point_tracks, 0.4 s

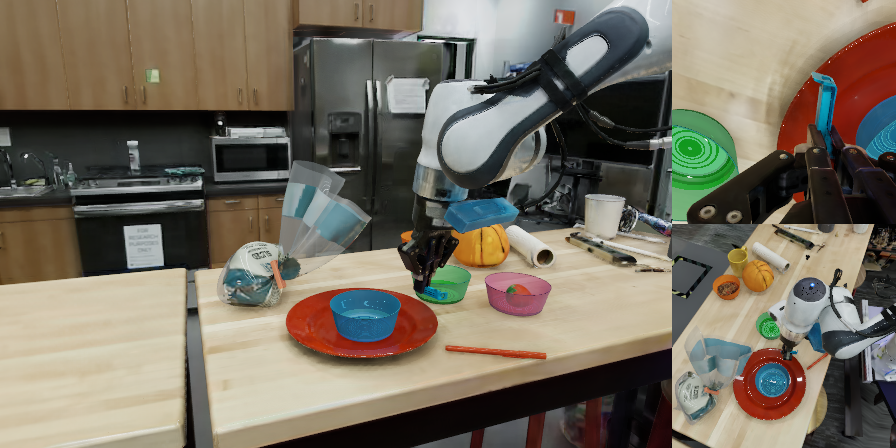R 150 106 795, -10 93 34, -79 13 -59, 8. Camera 373, -1 -97 -24
0: (434.0, 220.3, 0.754)
1: (427.6, 283.1, 0.804)
2: (416.7, 286.5, 0.787)

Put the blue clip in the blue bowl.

0: (388.9, 215.2, 0.736)
1: (388.4, 280.3, 0.783)
2: (377.9, 282.0, 0.776)
